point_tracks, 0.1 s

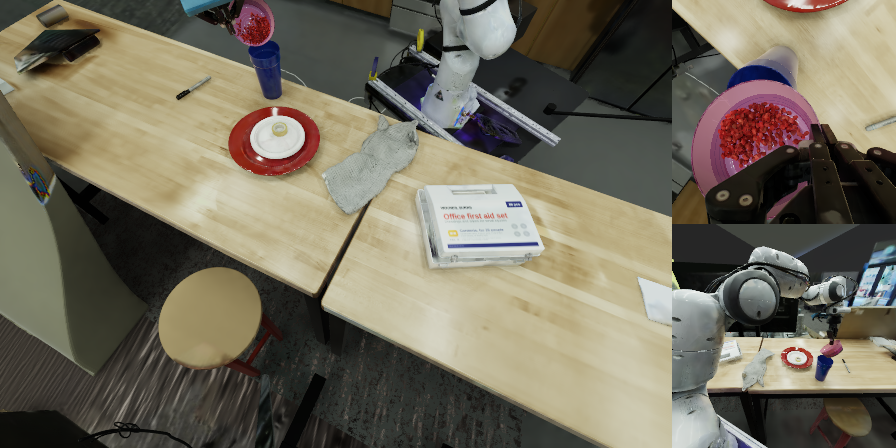R -270 -504 835, 8 22 97, -95 32 1, 4. Camera 724, 1 -48 -88
0: (209.3, -15.9, 0.718)
1: (235.3, 26.3, 0.835)
2: (226.3, 29.4, 0.835)

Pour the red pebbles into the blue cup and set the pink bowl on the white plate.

0: (207.4, -20.3, 0.722)
1: (231.4, 21.2, 0.840)
2: (223.8, 23.6, 0.840)
